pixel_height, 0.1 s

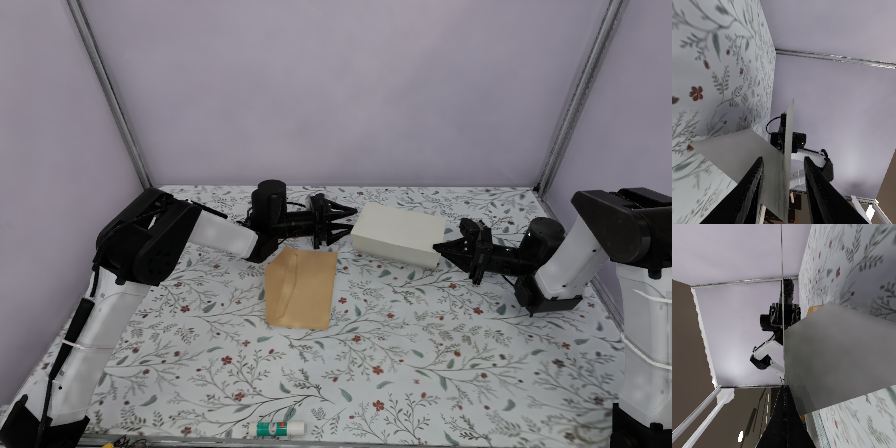R 201 535 552, -97 -2 26, -4 100 -6, 0. L 24 539 649, 98 7 20, 5 -99 12, 38. Camera 646, -1 65 76, 100 2 0

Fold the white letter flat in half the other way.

R439254100493499499499 L361217115508498498500
